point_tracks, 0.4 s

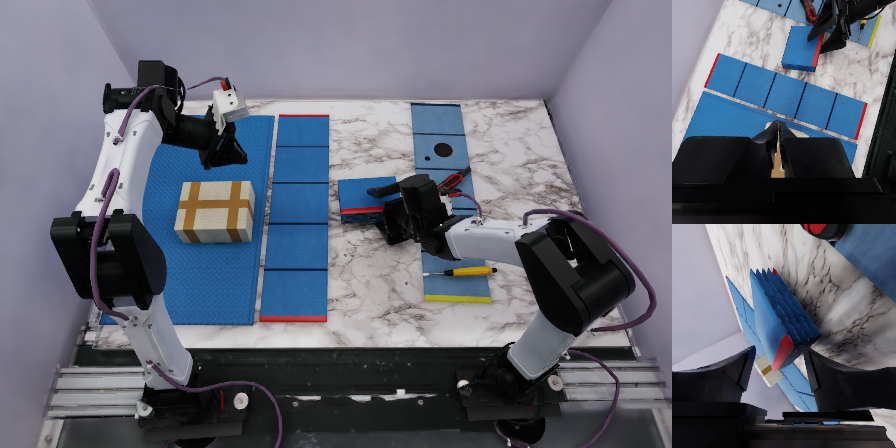R 99 -38 932, -25 -30 92, 24 90 36, 75. L -190 -137 808, 77 6 64, 33 82 -47, 0. Camera 851, 0 -49 -87
0: (399.7, 223.0, 0.822)
1: (374.8, 188.4, 0.915)
2: (383.2, 226.2, 0.949)
10: (180.5, 144.3, 0.731)
11: (242.4, 159.1, 0.803)
12: (240.1, 151.8, 0.813)

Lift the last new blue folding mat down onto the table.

0: (401.2, 228.3, 0.831)
1: (376.3, 196.9, 0.930)
2: (385.2, 234.9, 0.958)
